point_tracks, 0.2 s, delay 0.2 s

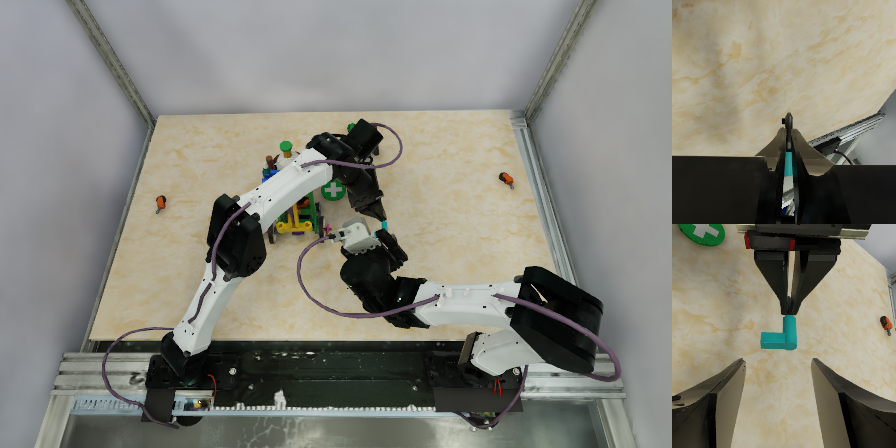R 100 39 918, 2 -70 72, 83 -39 -40, 54. L 108 -23 969, 52 39 76, 85 -36 -39, 5. Camera 946, -4 -49 -87
0: (384.2, 284.2, 0.832)
1: (366.4, 247.3, 0.933)
2: (395.3, 235.0, 0.903)
10: (357.5, 191.8, 0.878)
11: (386.3, 212.4, 0.965)
12: (376.8, 216.4, 0.974)

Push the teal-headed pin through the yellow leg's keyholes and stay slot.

0: (381.5, 283.7, 0.827)
1: (363.6, 245.4, 0.925)
2: (393.3, 233.9, 0.896)
10: (357.6, 192.6, 0.878)
11: (385.3, 213.6, 0.966)
12: (377.8, 216.7, 0.973)
